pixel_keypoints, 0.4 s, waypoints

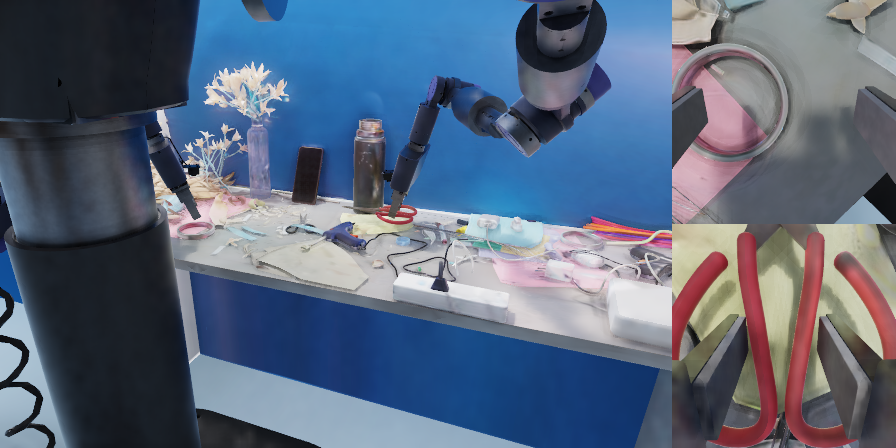R 149 -36 1133, -23 84 50, 37 -40 84, 33. L -333 -37 1043, 32 82 47, 37 35 -86, 70. Camera 426, 0 -93 -36

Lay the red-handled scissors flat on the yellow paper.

R571426519556492528559485509 L333408500360487497356467503
